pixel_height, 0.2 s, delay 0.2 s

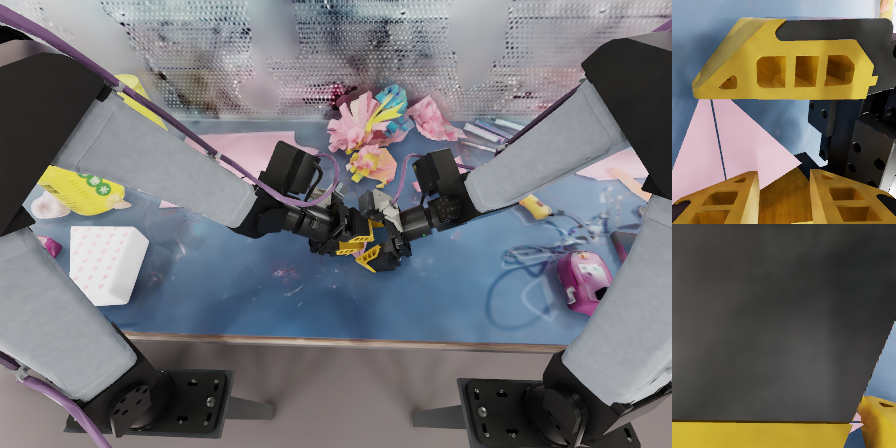R 39 449 282, -87 48 -4, -5 0 100, 70. L 44 425 272, 83 56 2, 55 -83 6, 22. Camera 461, -1 81 59, 100 2 0

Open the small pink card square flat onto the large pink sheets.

R359244013499498502499 L368237035503499501499
